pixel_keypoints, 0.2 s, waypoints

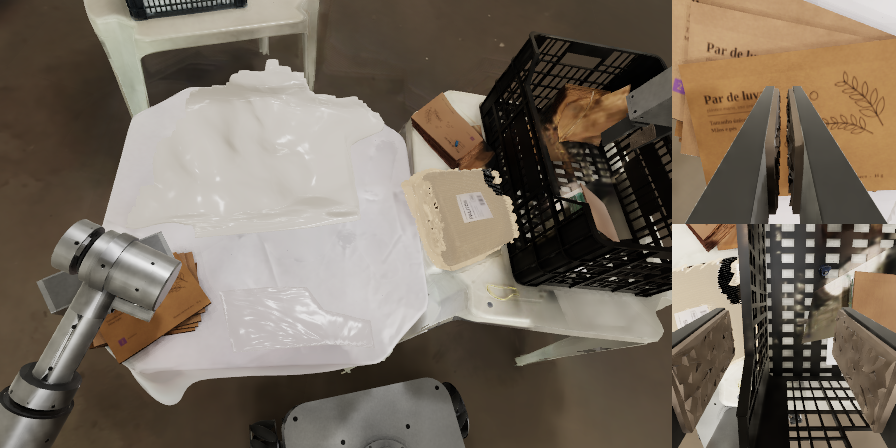R 516 -154 660, -16 26 95, 99 10 14, 50. L -343 102 615, -34 27 90, 81 -40 43, 3. Camera 725, 18 -45 -88

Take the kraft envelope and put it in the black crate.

R855314500767369499803376501 L286635470301623476276626463
